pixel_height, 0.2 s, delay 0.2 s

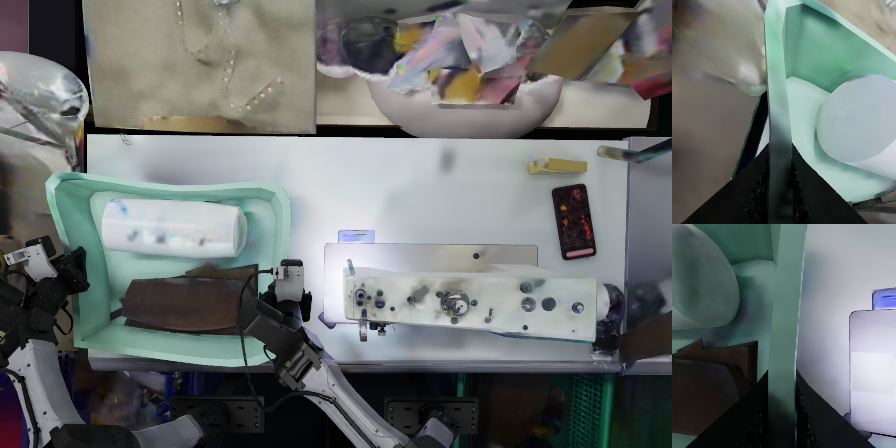R -106 1022 -155, -18 88 44, 98 21 -2, 18. L -526 1023 -93, 5 79 61, 94 -24 23, 16. Camera 1098, 1 100 -3, 100 -1 0

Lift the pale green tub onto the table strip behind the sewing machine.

R279286114503499501482 L068255111501499500484
